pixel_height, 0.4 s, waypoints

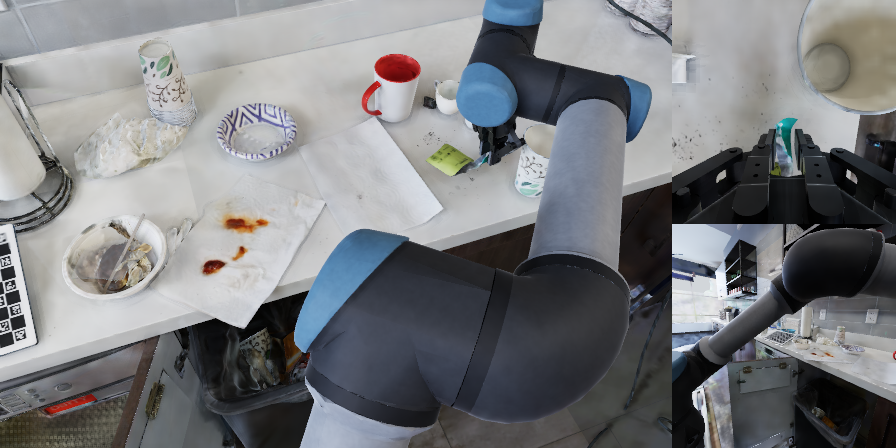R 274 683 682, 13 99 5, 43 -1 -90, 17. Camera 759, 0 80 61, 100 0 0

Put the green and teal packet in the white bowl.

R411142102500499498483
